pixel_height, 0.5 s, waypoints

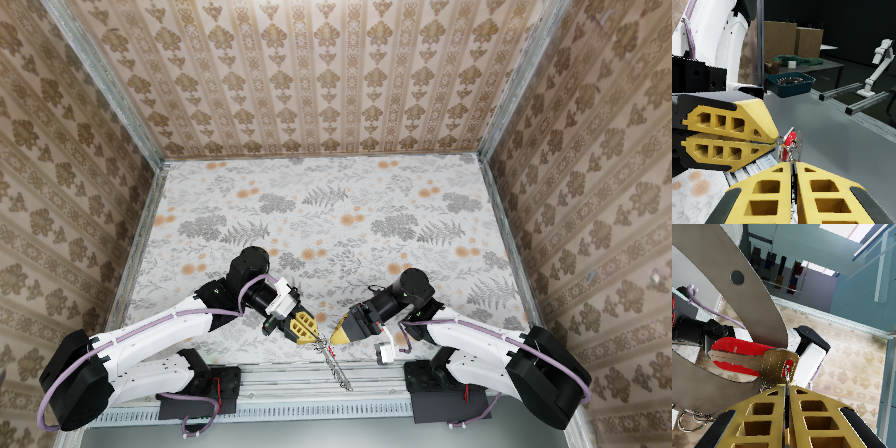R -8 728 187, -82 -3 -57, 20 -95 -24, 2. L -55 724 192, 81 8 -58, -57 -9 -81, 2. Camera 973, -1 85 53, 100 1 0

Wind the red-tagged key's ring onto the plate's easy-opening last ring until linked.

R335336247501500501498 L312335248500500500498
